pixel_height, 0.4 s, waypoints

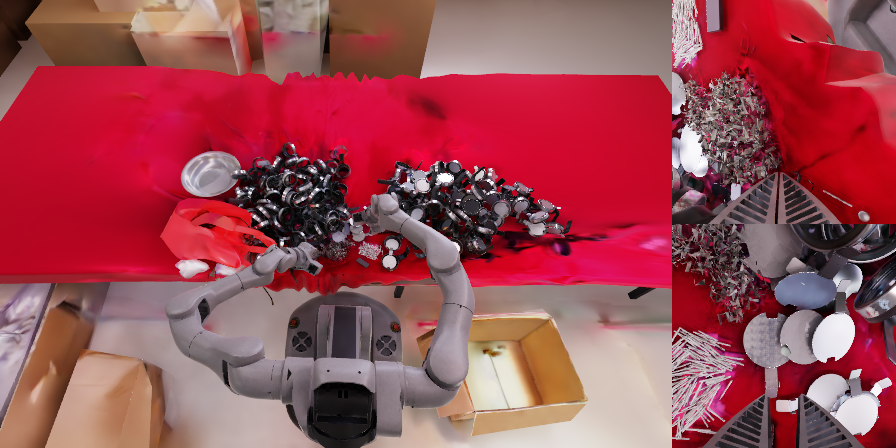R 142 1369 834, -4 96 29, -13 -29 95, 22. L -85 1403 727, 33 82 47, -52 58 -63, 0. Camera 1425, 0 85 53, 100 0 0

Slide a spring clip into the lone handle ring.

R371229056500500500502 L317257013500500500500
